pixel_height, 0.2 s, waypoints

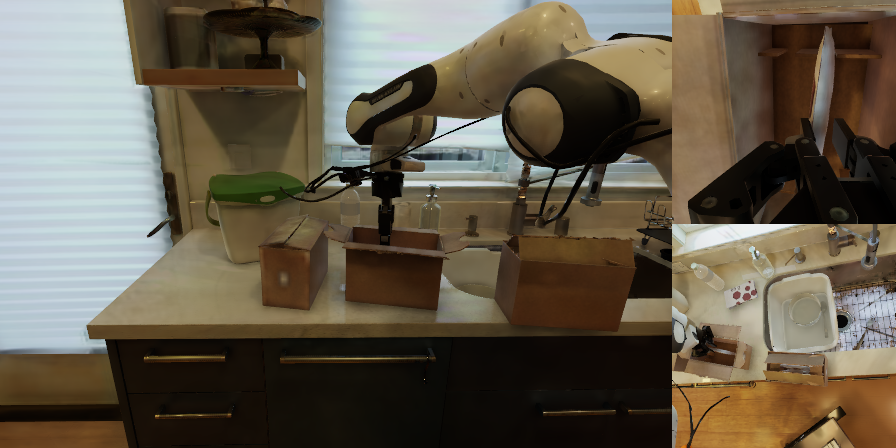R 117 309 805, -3 98 -19, 20 20 96, 23. Camera 434, 0 30 95, 100 0 0

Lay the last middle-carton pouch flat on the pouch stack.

R385247121499499502477
